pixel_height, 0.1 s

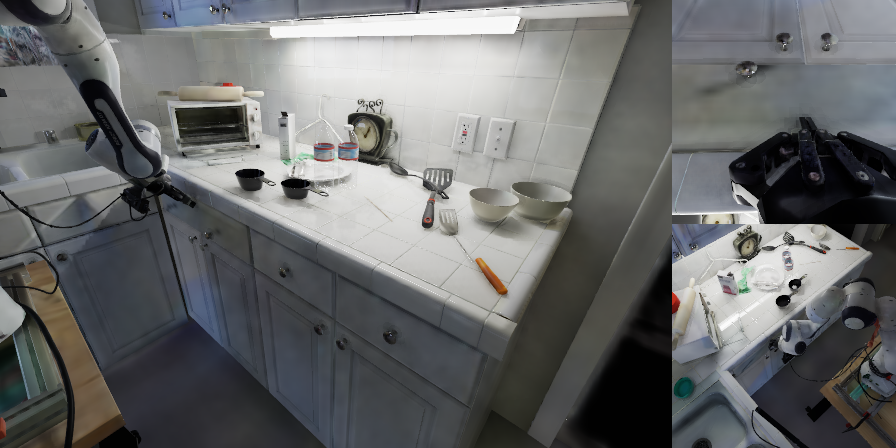R -497 472 1040, 43 75 50, -75 -1 66, 0. Camera 605, 1 46 89, 100 -1 0

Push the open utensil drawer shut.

R193204131500500499500
